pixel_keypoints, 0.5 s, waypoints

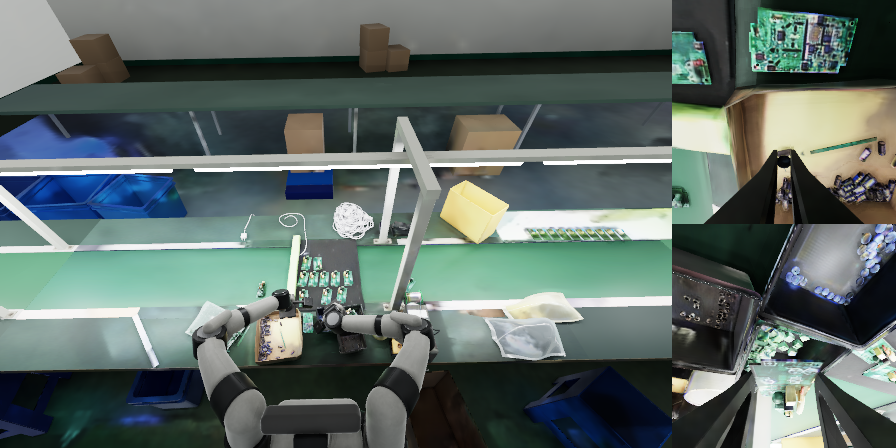R 28 405 1160, 30 49 82, -54 -63 57, 45. L -206 408 1195, 2 70 71, 14 70 -70, 9. Camera 1213, -1 -70 -71

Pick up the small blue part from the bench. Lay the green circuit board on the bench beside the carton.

R488640478500659478495643475 L450615500454637504454632496
